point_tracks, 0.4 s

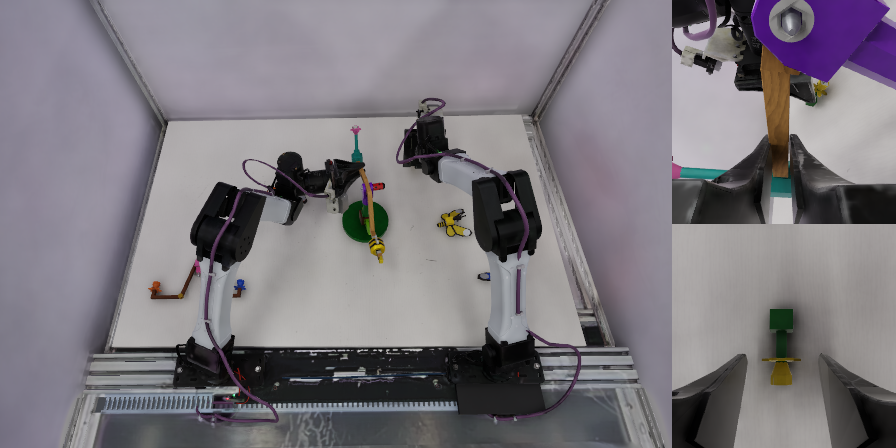R 235 -192 1149, 3 -38 93, 100 0 -3, 56. L 62 -138 1030, 99 -15 5, 9 83 56, 12. Camera 968, -3 -48 -88
0: (426.8, 166.6, 1.038)
1: (405.7, 156.2, 1.151)
2: (432.8, 156.0, 1.148)
10: (313.6, 176.1, 1.023)
11: (361.0, 174.9, 1.038)
12: (360.2, 163.6, 1.021)

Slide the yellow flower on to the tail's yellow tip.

0: (426.7, 166.0, 1.038)
1: (405.4, 155.2, 1.150)
2: (432.8, 155.1, 1.147)
10: (313.6, 176.0, 1.023)
11: (360.8, 172.8, 1.035)
12: (360.4, 165.7, 1.024)
